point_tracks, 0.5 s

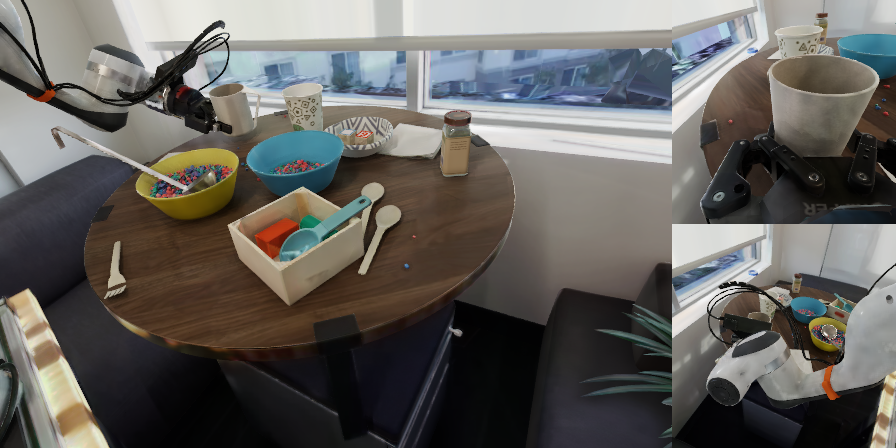R -231 -244 893, 94 35 -5, -28 65 -71, 80. Camera 354, -11 -79 -60
0: (193.2, 105.2, 0.899)
1: (248.7, 112.6, 0.929)
2: (229.2, 131.8, 0.858)

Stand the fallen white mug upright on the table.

0: (192.6, 103.1, 0.902)
1: (244.4, 113.1, 0.916)
2: (233.1, 122.9, 0.871)
